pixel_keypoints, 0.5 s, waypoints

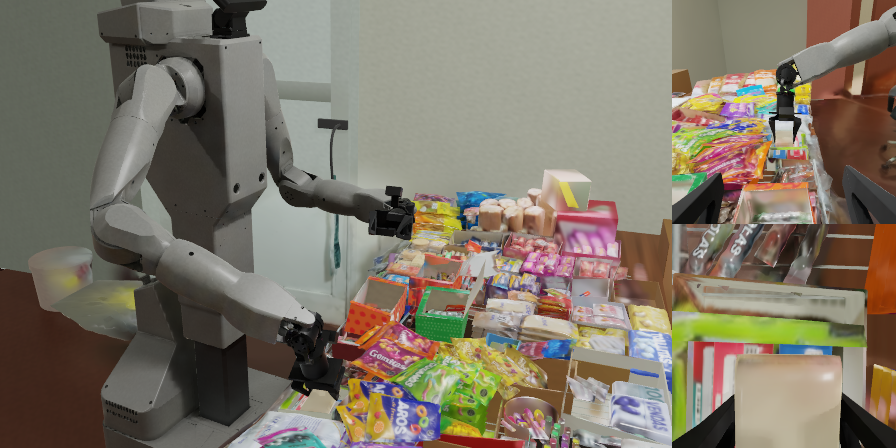R -27 371 1509, 17 75 64, 94 6 -32, 58. L 126 19 1827, -35 25 -90, -94 -11 33, 73. Base. Camera 933, 0 -94 -34

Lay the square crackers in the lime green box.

R478706503469753503508762500 L560493500530507501567514499 B500500500
